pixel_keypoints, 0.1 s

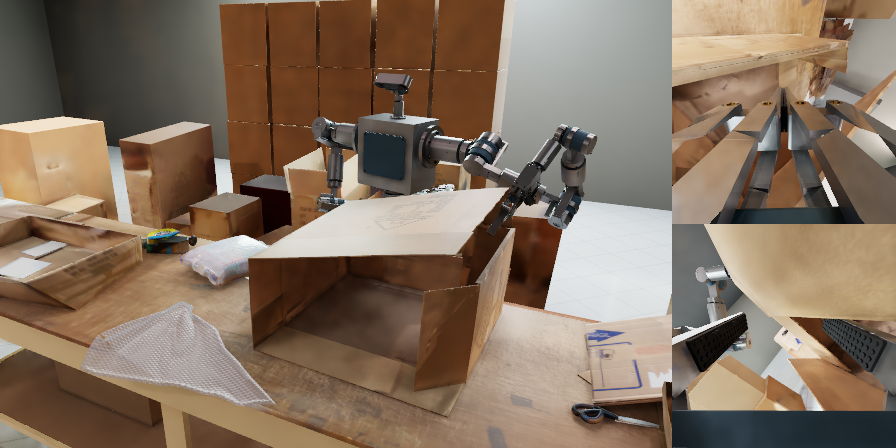R 359 16 1757, 63 18 -76, -46 87 -18, 92. L 451 18 1459, -60 79 -10, -33 -36 -87, 0. Camera 862, 0 -94 -34

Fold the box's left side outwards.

R577498500 L677467504653514504653518503
